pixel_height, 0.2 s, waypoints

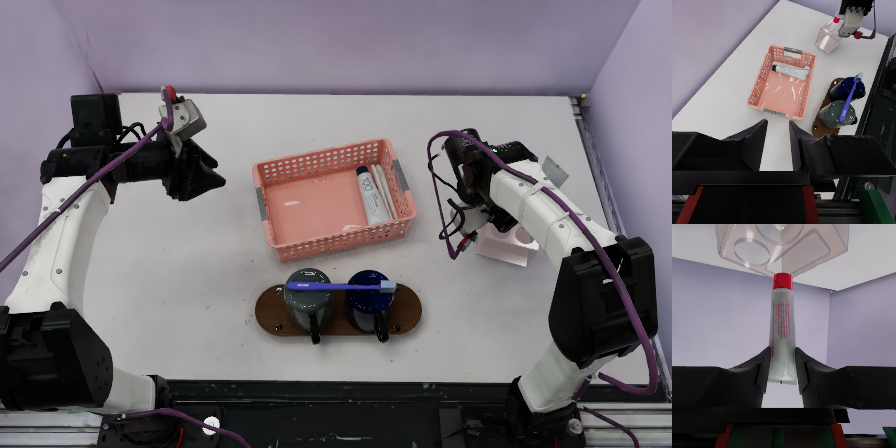R 350 754 533, 66 67 33, -43 -2 90, 39. L -203 687 518, 80 41 43, 47 0 -88, 34. Camera 952, -1 86 52, 100 1 0

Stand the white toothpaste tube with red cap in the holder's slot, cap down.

R540187191500500500461 L215170265500500500501
